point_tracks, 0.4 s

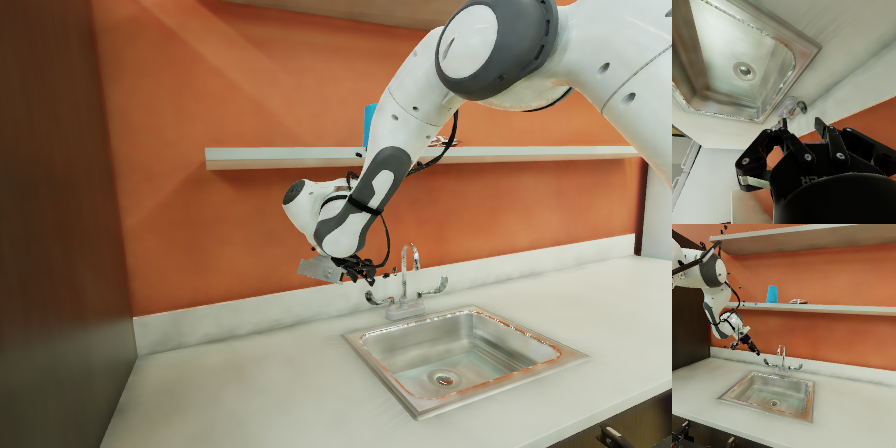R 75 154 898, 49 65 58, -74 -5 67, 49. Camera 434, -5 -99 -13
0: (342.4, 254.0, 0.828)
1: (373.4, 282.1, 0.875)
2: (353.4, 278.0, 0.921)

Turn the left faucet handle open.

0: (342.2, 259.4, 0.859)
1: (371.2, 287.4, 0.906)
2: (351.9, 283.1, 0.951)
